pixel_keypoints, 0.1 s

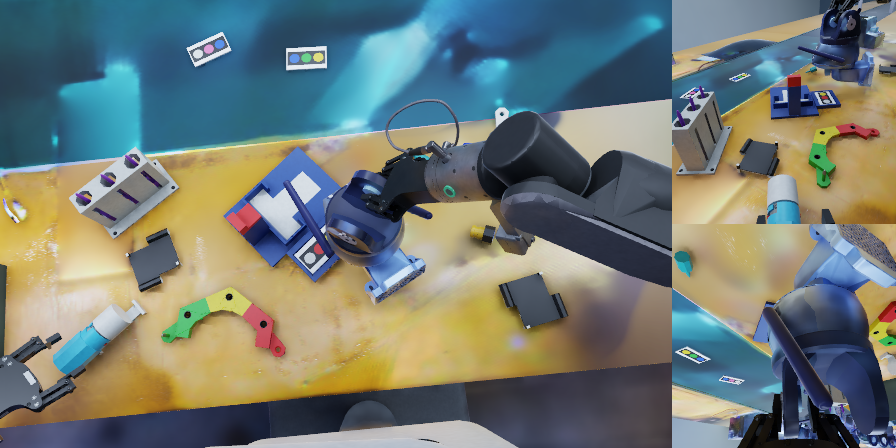R 51 -46 676, -49 1 87, -45 85 -26, 23. L -396 193 761, 69 -50 52, 67 71 -21, 55. Camera 854, -6 -25 -97

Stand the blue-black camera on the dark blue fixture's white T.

R595420494540417492533436501 L155764486255709484224648485
